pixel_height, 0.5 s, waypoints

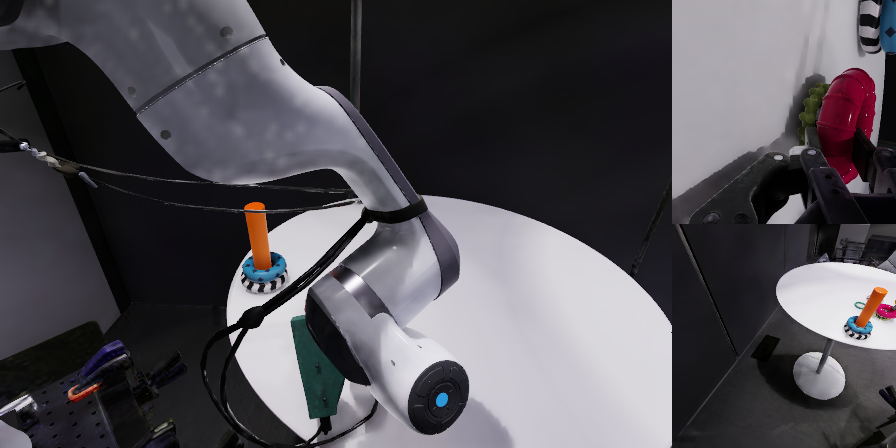R -8 460 476, -29 51 81, -17 -86 48, 28. Camera 494, -1 48 88, 100 2 0

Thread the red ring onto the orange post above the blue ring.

R335313049500499500472
